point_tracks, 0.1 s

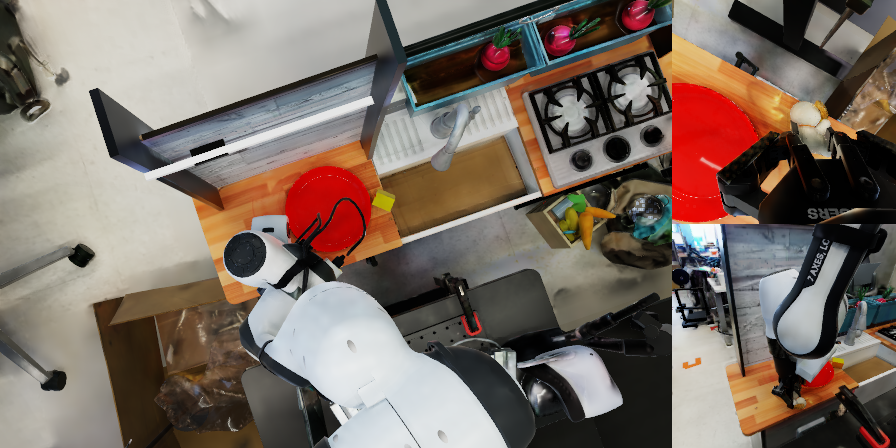R -90 100 1119, 13 16 98, -67 74 -3, 32. Camera 1248, 0 -5 -100
0: (279.9, 267.0, 1.001)
1: (301.4, 262.5, 1.120)
2: (284.8, 280.9, 1.118)

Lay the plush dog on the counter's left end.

0: (279.7, 267.5, 0.999)
1: (296.2, 268.6, 1.116)
2: (289.8, 275.7, 1.116)
